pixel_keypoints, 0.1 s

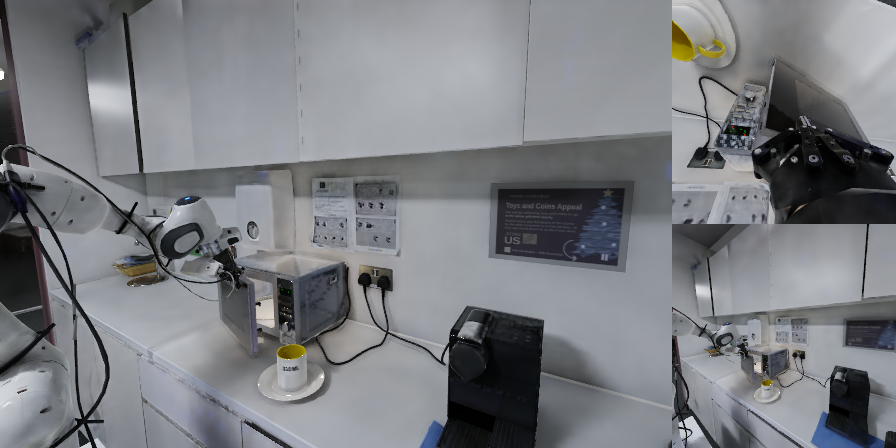R -330 206 1059, 23 80 55, -91 -2 41, 0. Camera 574, -2 -99 -13

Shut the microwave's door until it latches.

R400558511417594518414593515
